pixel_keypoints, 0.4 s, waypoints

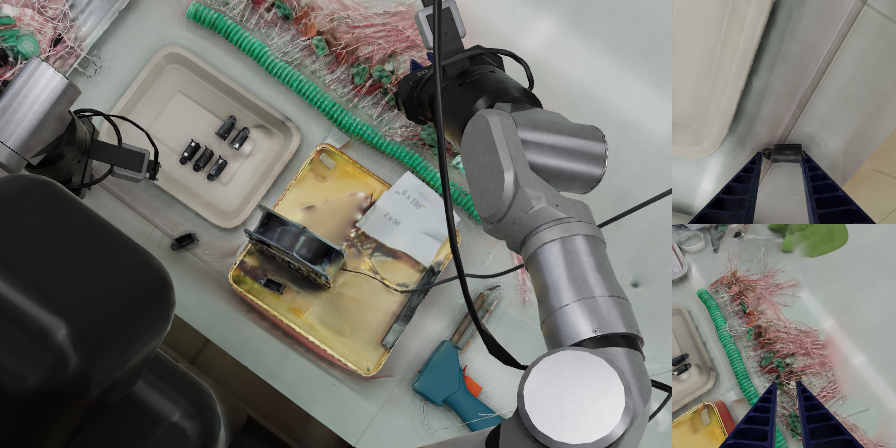R 103 -195 1028, -29 -51 81, 91 -41 8, 20. L -352 -68 1214, 0 18 98, -16 97 -18, 36. Camera 1197, 0 -17 -98

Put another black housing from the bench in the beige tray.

R628315500573265500599247500 L223394495246453496254402495
